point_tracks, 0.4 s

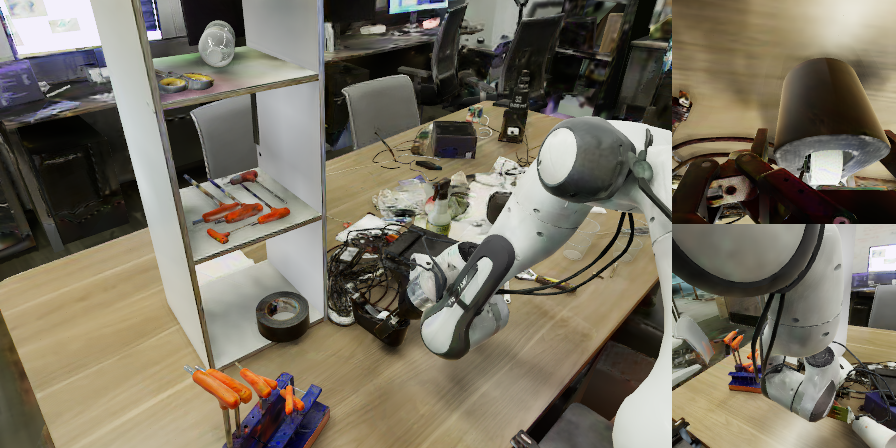R 124 239 1112, -37 53 76, -67 41 -61, 76. Camera 836, 0 -85 -53
0: (412.9, 303.8, 1.020)
1: (399.7, 313.3, 1.141)
2: (375.5, 335.1, 1.082)

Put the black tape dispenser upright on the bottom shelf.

0: (413.5, 303.8, 1.021)
1: (393.7, 318.4, 1.126)
2: (383.0, 328.2, 1.100)
